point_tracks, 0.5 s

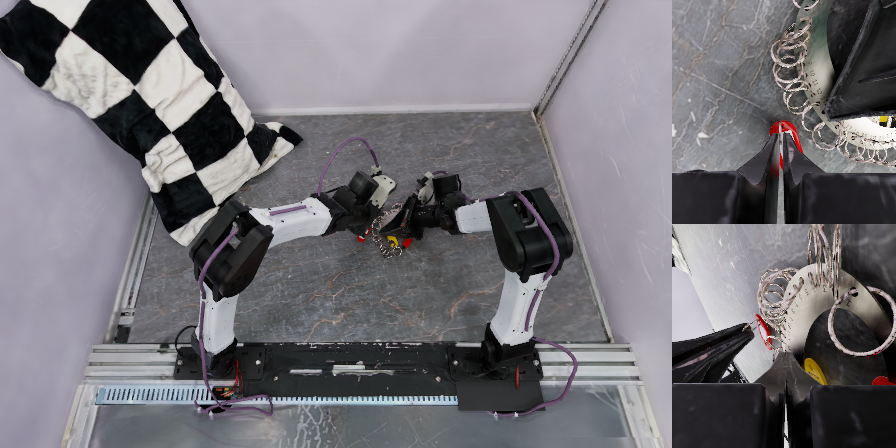R 128 14 1061, -76 4 64, 55 56 62, 0. L 76 0 1050, 45 -3 89, 73 59 -35, 1. Camera 956, -3 -48 -88
0: (427.1, 228.2, 0.984)
1: (383.4, 227.4, 1.055)
2: (387.0, 231.6, 1.067)
10: (345.7, 225.5, 0.943)
11: (368.8, 226.6, 1.047)
12: (362.5, 221.7, 1.054)

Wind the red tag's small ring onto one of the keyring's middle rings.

0: (427.0, 229.4, 0.986)
1: (384.2, 229.8, 1.061)
2: (388.1, 234.1, 1.072)
10: (350.8, 227.1, 0.940)
11: (372.0, 229.1, 1.046)
12: (366.1, 224.5, 1.052)
